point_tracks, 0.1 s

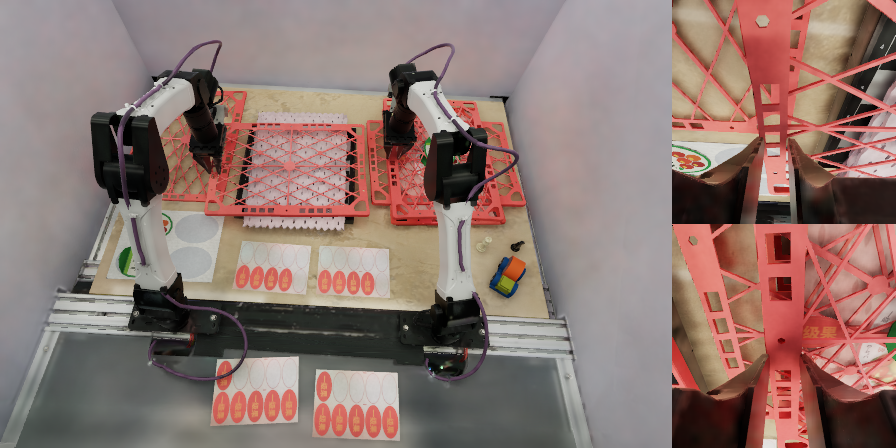R 159 -196 1019, -6 30 95, 100 2 6, 25. L -321 -148 968, -2 44 90, 100 0 2, 20. Camera 867, 2 -46 -89
0: (403.4, 130.1, 0.904)
1: (385.3, 153.2, 1.018)
2: (401.2, 153.7, 1.020)
10: (200.1, 138.1, 0.860)
11: (221.8, 167.8, 0.968)
12: (206.6, 167.8, 0.967)

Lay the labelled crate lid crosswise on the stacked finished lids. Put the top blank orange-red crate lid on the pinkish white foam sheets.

0: (401.5, 132.4, 0.914)
1: (388.0, 155.3, 1.028)
2: (398.0, 155.5, 1.029)
10: (200.6, 144.1, 0.873)
11: (218.7, 173.9, 0.979)
12: (208.9, 173.6, 0.978)
